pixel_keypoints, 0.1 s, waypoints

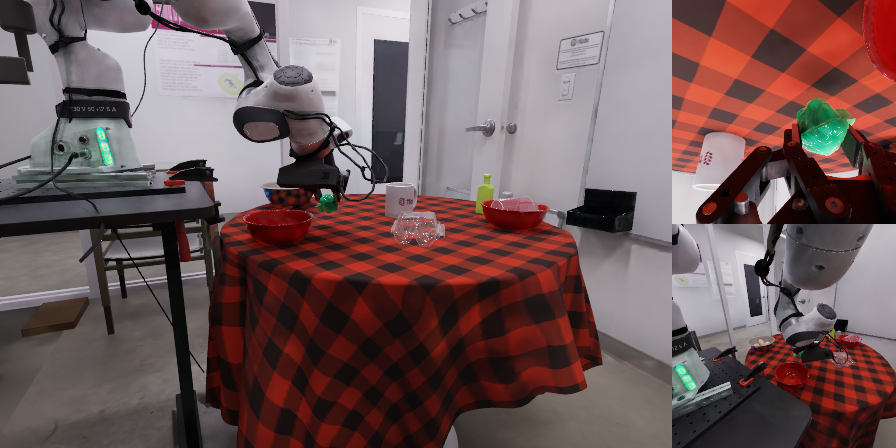R -19 -65 936, 17 60 78, -96 -7 26, 42. Camera 248, 0 -97 -24

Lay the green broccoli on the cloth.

R486410501500461507491460496
